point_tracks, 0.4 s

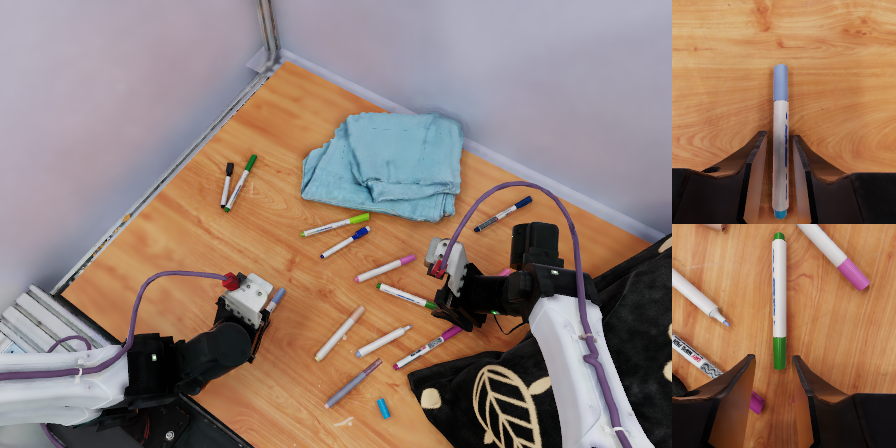R 177 135 741, -66 9 75, 37 -82 43, 29. L -132 164 757, 43 -37 83, 84 49 -22, 24. Camera 772, -1 -43 -90
0: (506.2, 306.4, 0.652)
1: (435.5, 315.5, 0.731)
2: (443.3, 289.8, 0.752)
10: (215.8, 360.3, 0.658)
11: (271.1, 324.1, 0.752)
12: (250.9, 310.7, 0.762)

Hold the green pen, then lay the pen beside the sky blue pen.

0: (500.3, 309.1, 0.678)
1: (433.1, 317.3, 0.758)
2: (440.6, 292.9, 0.778)
10: (215.8, 360.3, 0.658)
11: (271.2, 324.2, 0.752)
12: (250.8, 310.6, 0.762)
